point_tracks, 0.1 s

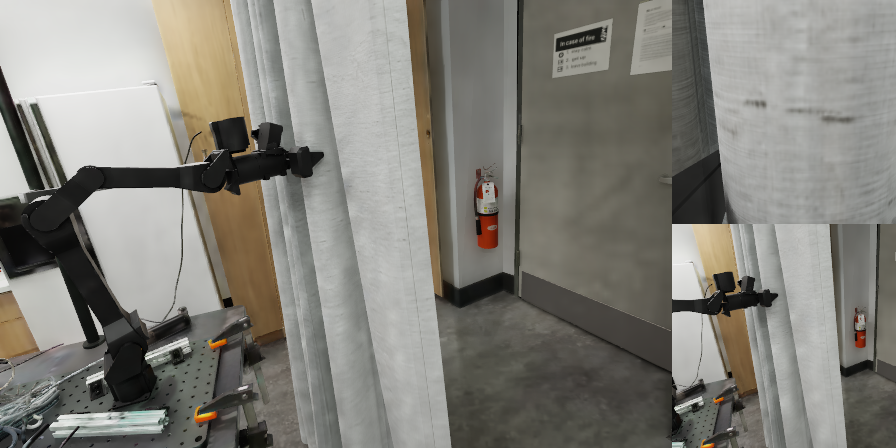R -58 -159 801, 78 -29 55, 61 18 -77, 57. Camera 470, -16 -94 -31
0: (264.3, 165.5, 0.735)
1: (301.9, 154.8, 0.831)
2: (320.4, 155.7, 0.771)

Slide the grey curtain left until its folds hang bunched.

0: (262.6, 169.5, 0.787)
1: (293.9, 156.0, 0.885)
2: (311.2, 157.8, 0.840)
